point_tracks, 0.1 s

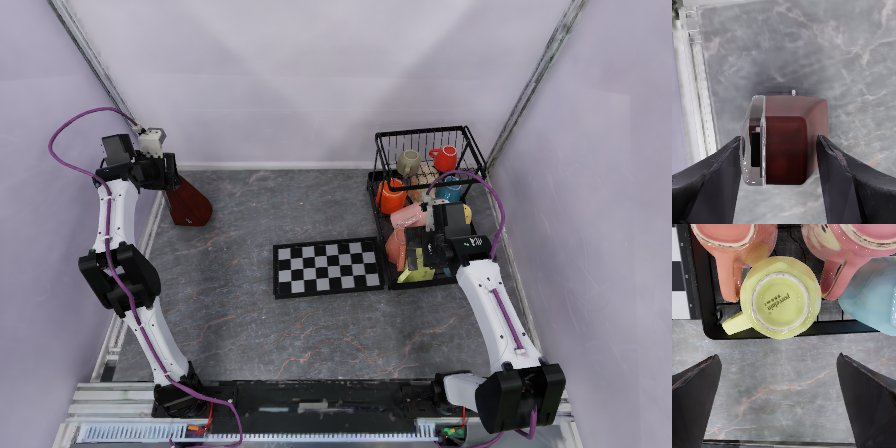R 235 87 890, -1 1 100, 99 -11 2, 87. L -480 -127 1024, 9 -26 96, 99 9 -7, 53. Camera 981, 0 -53 -85
0: (445.1, 263.8, 0.770)
1: (408.5, 261.1, 0.890)
2: (450.8, 256.5, 0.891)
10: (143.8, 186.5, 0.908)
11: (181.6, 181.0, 1.021)
12: (157.2, 178.9, 1.026)

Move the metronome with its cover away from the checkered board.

0: (445.1, 263.8, 0.770)
1: (408.5, 261.0, 0.890)
2: (450.8, 256.4, 0.891)
10: (142.9, 185.6, 0.904)
11: (177.8, 179.2, 1.017)
12: (159.0, 177.5, 1.021)
